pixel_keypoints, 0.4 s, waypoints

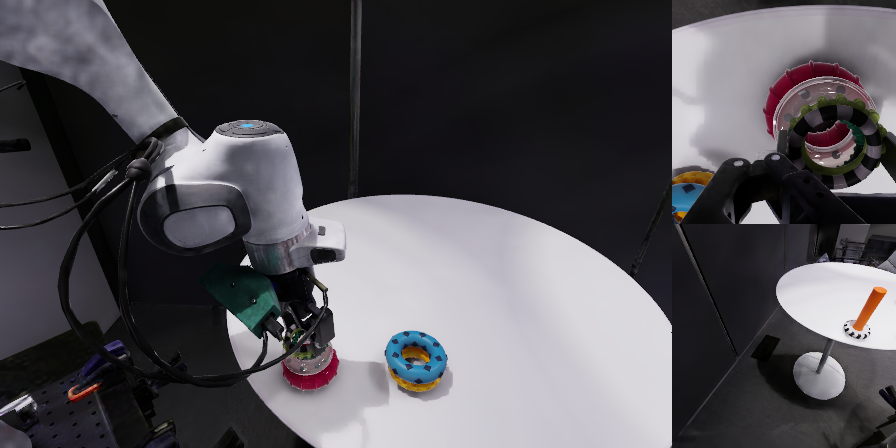R -50 184 555, 13 84 52, -69 -30 66, 67. Camera 494, -2 -88 -48

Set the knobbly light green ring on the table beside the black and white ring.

R461551512483649535465628486
